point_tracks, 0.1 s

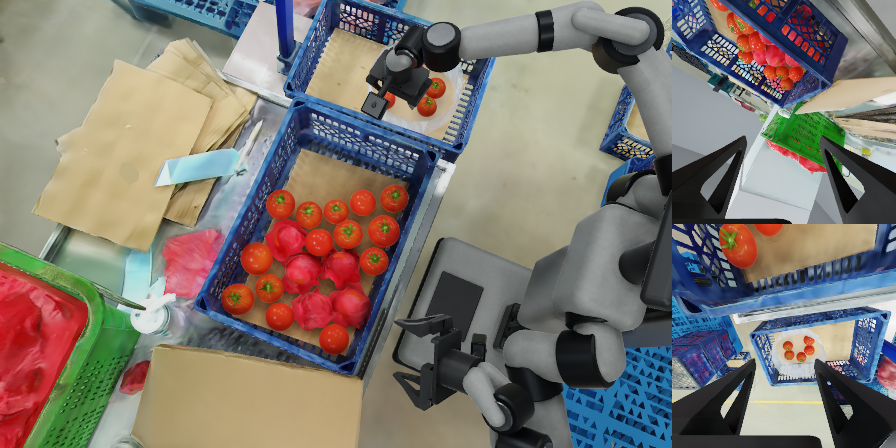R 131 -268 1129, 9 31 95, -83 -50 24, 72. L 106 204 873, -71 -14 69, -1 98 19, 89. Camera 1448, 0 -25 -97
0: (399.8, 62.7, 1.015)
1: (417.2, 106.4, 1.118)
2: (379.6, 86.8, 1.140)
10: (466.4, 373.7, 0.791)
11: (400.3, 380.5, 0.884)
12: (402.3, 317.6, 0.863)

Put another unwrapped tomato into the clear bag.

0: (381.0, 89.3, 0.990)
1: (403.5, 131.9, 1.090)
2: (364.3, 113.0, 1.115)
